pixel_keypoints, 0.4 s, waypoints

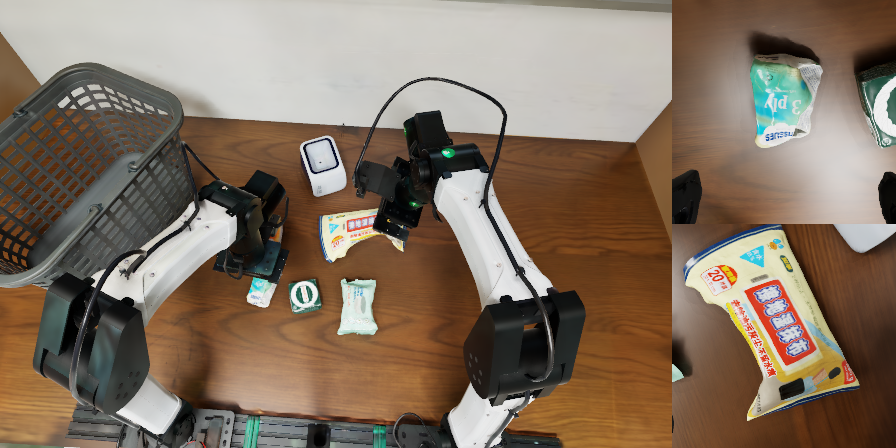R 99 -34 770, -30 18 94, 33 -90 28, 98. L -155 95 781, -1 50 87, 98 19 -9, 78. Camera 847, 1 -48 -88

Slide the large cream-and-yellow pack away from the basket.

R555408552542496532535417547 L409531497443579498398565497
